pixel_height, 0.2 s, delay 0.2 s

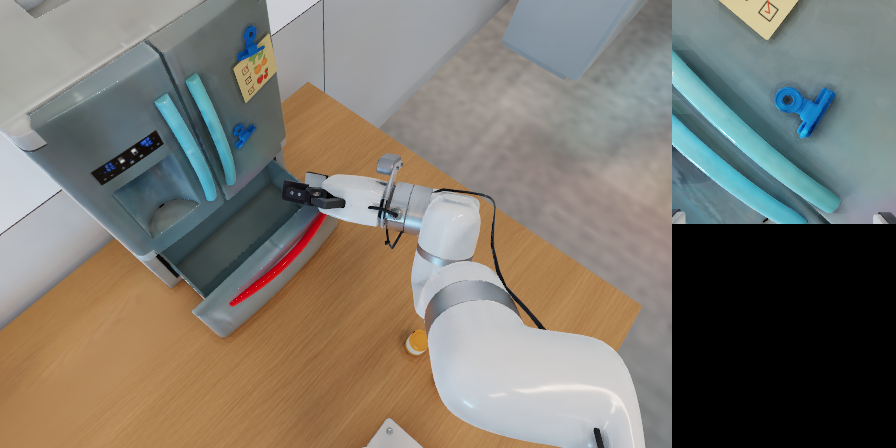R -61 619 376, -94 13 30, 30 72 63, 89. Camera 952, 1 90 44, 100 -1 0

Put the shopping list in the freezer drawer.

R289155369530507489501
